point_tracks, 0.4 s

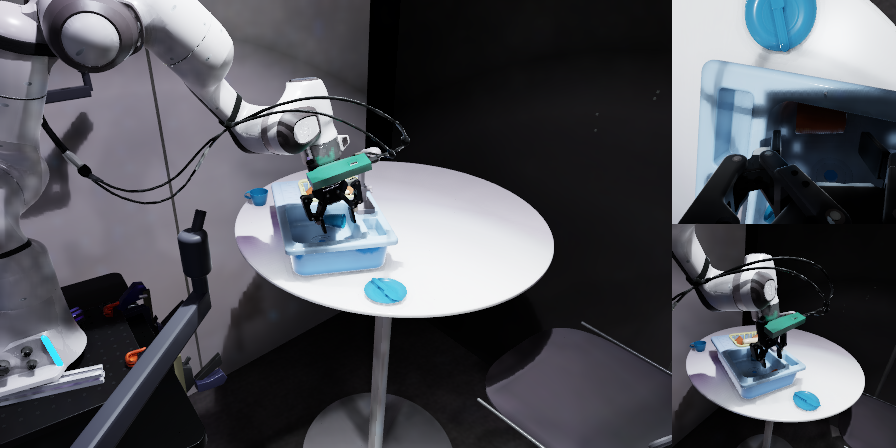R 7 3 1151, 22 87 45, -92 34 -20, 70. Camera 673, 0 -88 -48
0: (327.5, 179.1, 1.097)
1: (356.4, 218.9, 1.160)
2: (321.3, 231.7, 1.142)

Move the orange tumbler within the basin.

0: (321.5, 186.9, 1.119)
1: (352.9, 225.3, 1.175)
2: (318.4, 238.9, 1.161)
